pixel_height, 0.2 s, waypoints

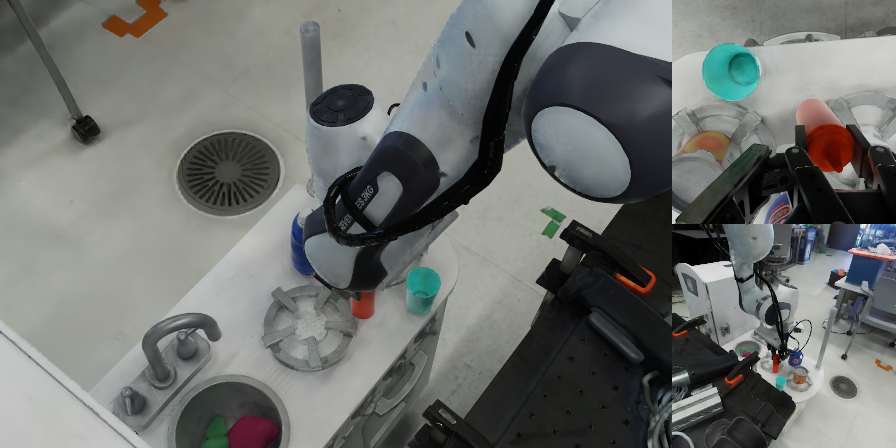R 36 1036 553, 9 99 -8, -67 0 -74, 33. Camera 1146, 0 85 53, 100 0 0

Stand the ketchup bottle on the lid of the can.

R376246178499499498468
